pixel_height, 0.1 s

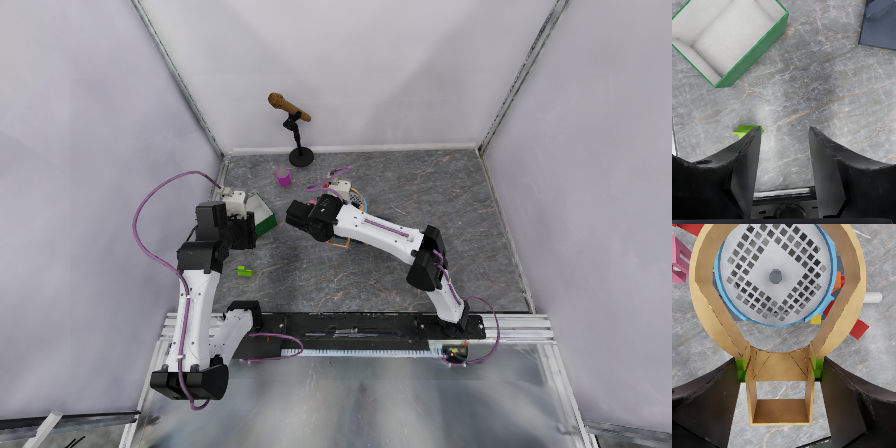R -19 763 442, 26 67 70, 96 -7 -29, 66. L -291 735 393, 7 70 71, 99 1 -11, 39. Camera 971, -4 87 50, 100 5 0

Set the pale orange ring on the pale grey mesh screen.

R342219204509505499459 L248234236500500500501
